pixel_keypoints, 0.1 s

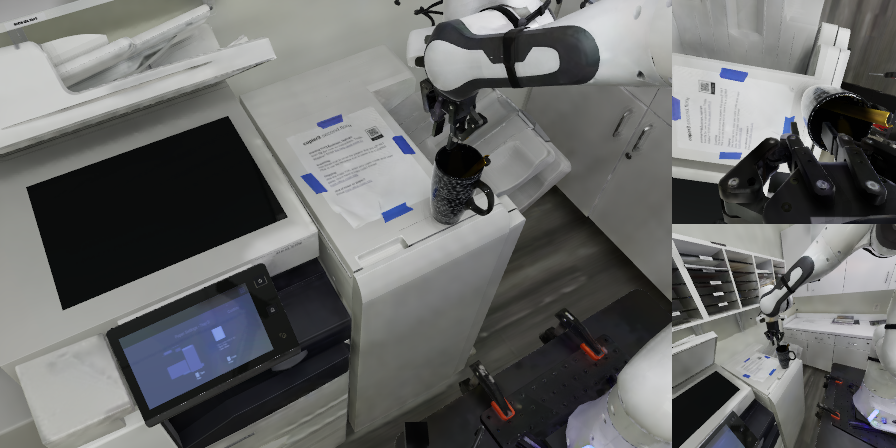R 194 -157 1079, 0 56 83, 61 66 -44, 34. Camera 955, 0 -58 -82

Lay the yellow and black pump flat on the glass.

R629299450609351462631380464
